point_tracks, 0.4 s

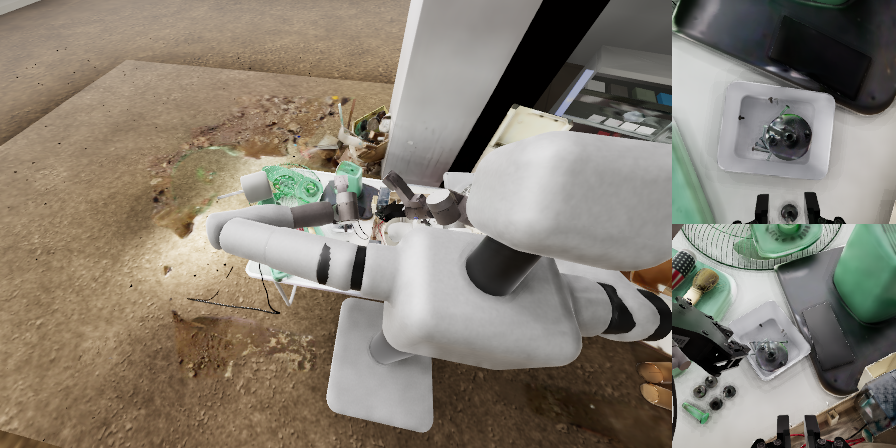R 158 -42 874, -55 3 83, 62 -65 43, 10. L 35 -6 946, 5 14 99, 99 -11 -3, 25. Camera 891, 0 -55 -84
0: (404.7, 210.1, 0.774)
1: (376.6, 215.2, 0.867)
2: (381.1, 210.0, 0.881)
10: (344.5, 217.3, 0.827)
11: (350.5, 221.8, 0.945)
12: (339.3, 223.1, 0.947)

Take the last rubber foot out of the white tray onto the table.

done
